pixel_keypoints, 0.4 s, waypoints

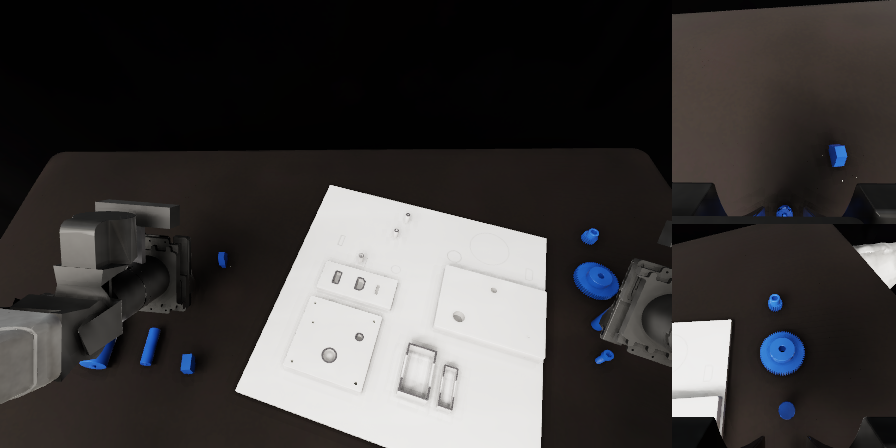R 368 134 513, 27 -10 96, 93 30 -23, 36. L -237 95 606, 7 -18 98, 100 8 -6, 33. Camera 559, -1 -59 -80

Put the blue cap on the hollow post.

R828702535760635526802656529 L301641500351594501339593498
